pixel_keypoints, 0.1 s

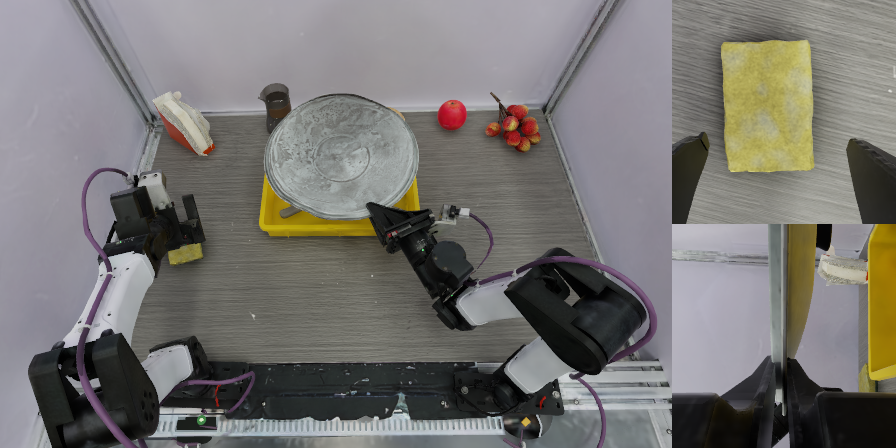R 75 -30 789, -44 -81 39, 0 44 90, 7. L -352 18 873, -15 -27 95, 97 -23 9, 84. Camera 853, -3 -50 -87

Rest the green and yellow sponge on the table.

R569554498537475501537482492 L325537506363501506313520503
